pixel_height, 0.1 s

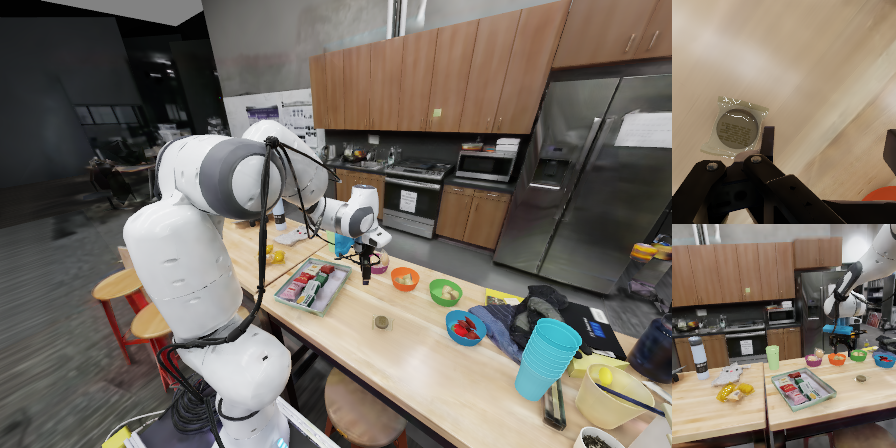R 76 551 670, 0 100 0, 1 0 100, 72. Camera 701, -2 44 90, 100 5 0

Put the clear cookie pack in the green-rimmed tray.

R371284155500519500501
